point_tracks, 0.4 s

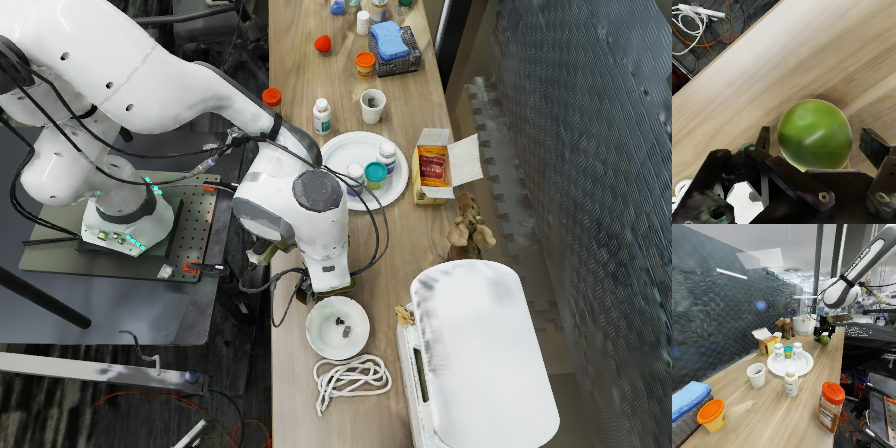R -23 114 951, 1 46 89, 55 -74 38, 81. Camera 931, 0 -45 -89
0: (322.8, 256.4, 0.844)
1: (310.5, 300.4, 0.931)
2: (338.3, 260.8, 0.970)

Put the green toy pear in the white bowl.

0: (323.0, 256.7, 0.844)
1: (318.6, 288.6, 0.942)
2: (330.9, 270.9, 0.959)
